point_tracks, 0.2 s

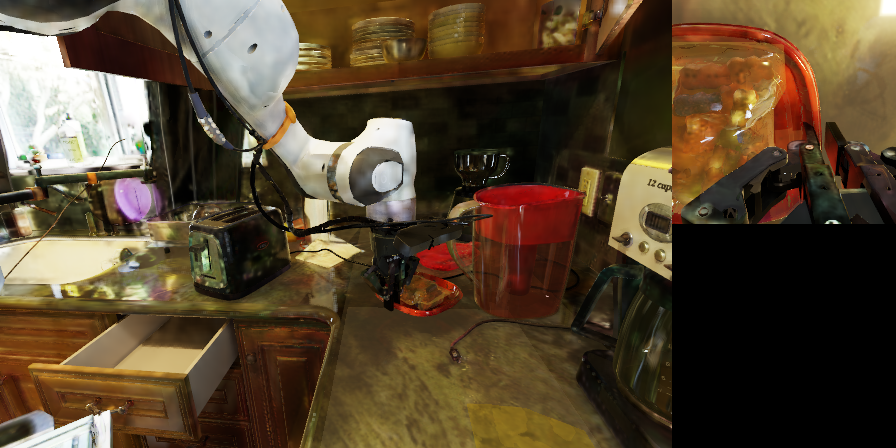R 110 154 646, 7 95 30, -82 23 -53, 10. Camera 606, -6 -96 -29
0: (390.6, 245.6, 0.610)
1: (397.2, 299.5, 0.654)
2: (386.2, 304.9, 0.638)

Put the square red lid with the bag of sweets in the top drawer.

0: (383.6, 246.4, 0.569)
1: (387.9, 305.4, 0.610)
2: (380.9, 309.6, 0.597)
